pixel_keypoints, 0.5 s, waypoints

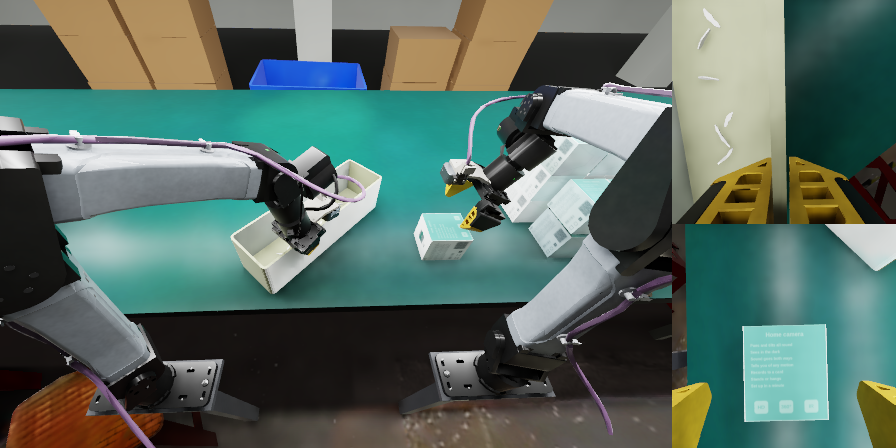R 271 -36 559, -48 58 66, -2 -76 65, 92. L -66 46 561, 12 50 86, 74 53 -41, 5. Camera 546, 2 -65 -76

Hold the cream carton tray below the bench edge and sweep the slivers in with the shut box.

R670418502631507497612450505 L458490510475534510470527505
